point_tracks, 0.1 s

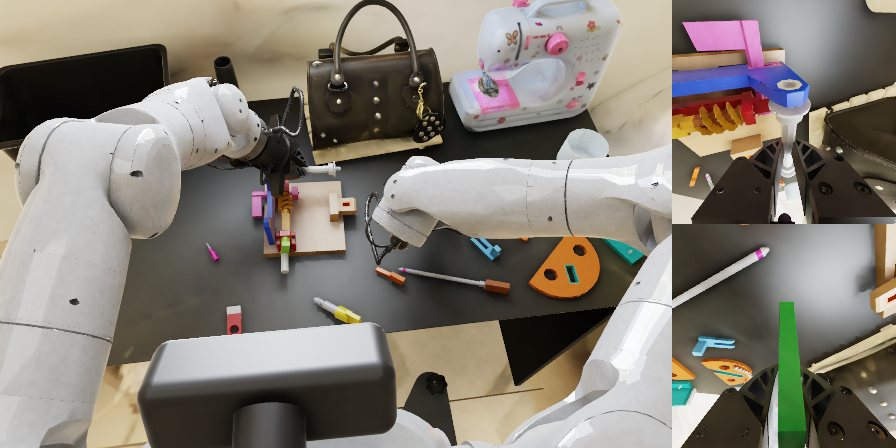R 167 -36 904, 24 0 97, -81 -55 20, 10. L -61 -103 967, 48 22 85, -5 -96 27, 14. Camera 856, 0 -51 -86
0: (425.3, 201.2, 0.788)
1: (437.2, 208.4, 0.901)
2: (422.9, 199.3, 0.907)
10: (266.4, 148.5, 0.865)
11: (303.9, 161.8, 0.971)
12: (304.4, 178.3, 0.962)

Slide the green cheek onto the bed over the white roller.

0: (422.0, 201.7, 0.791)
1: (430.9, 206.0, 0.906)
2: (421.2, 200.2, 0.910)
10: (266.3, 148.4, 0.865)
11: (303.8, 165.1, 0.969)
12: (304.1, 174.9, 0.964)
